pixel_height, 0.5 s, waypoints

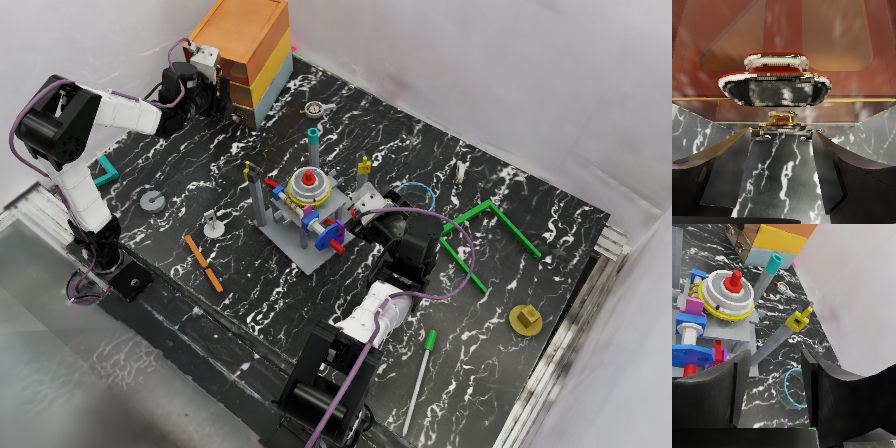R 68 875 596, -50 9 86, 72 -51 47, 50. L -277 999 973, 31 41 86, 94 0 -34, 61. Camera 1105, 1 85 53, 100 -1 0

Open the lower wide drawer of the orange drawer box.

R369199230500500500499 L219091120503500499499
